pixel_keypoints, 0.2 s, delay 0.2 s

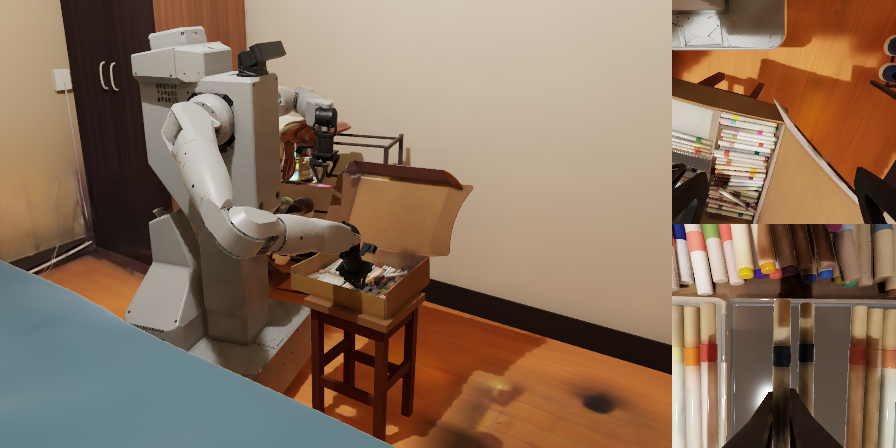R 77 198 1919, 23 76 61, 81 20 -56, 10. L -42 -165 2132, -4 95 31, 34 -28 90, 89. Camera 877, 0 -94 -34

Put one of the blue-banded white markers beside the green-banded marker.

R504540512510580510515582513 L489380500493425498484435502
